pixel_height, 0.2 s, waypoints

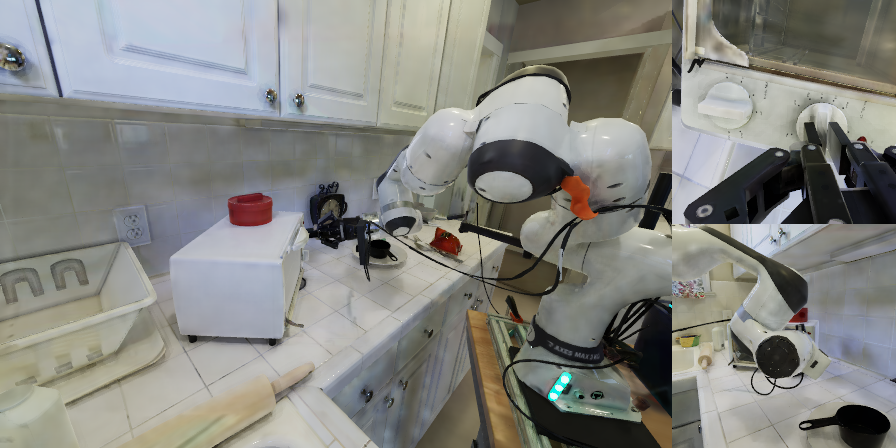R -69 304 809, -99 17 0, -16 -97 -18, 13. Camera 447, 1 32 95, 100 -5 0

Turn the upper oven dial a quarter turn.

R309233141433512500487
